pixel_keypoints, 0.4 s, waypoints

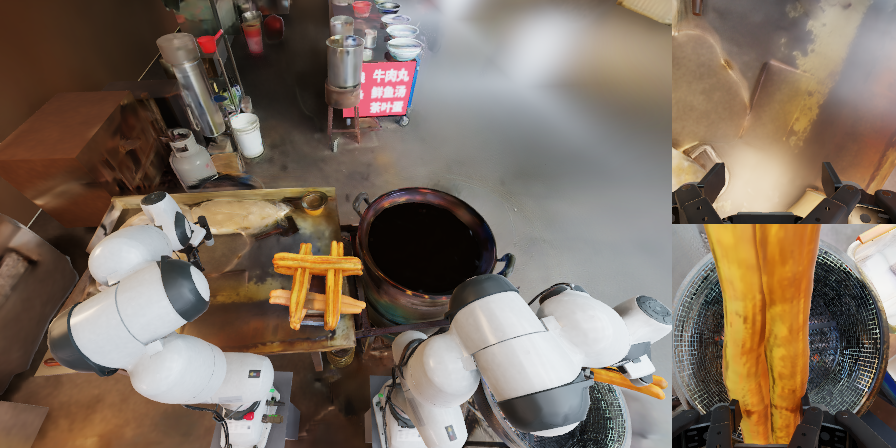R 706 417 834, 11 69 72, -54 65 -54, 52. L -521 145 1064, 0 62 78, 49 68 -54, 90. Camera 1156, 0 -62 -78

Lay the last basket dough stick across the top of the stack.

R701622582678626586676660581 L352530500
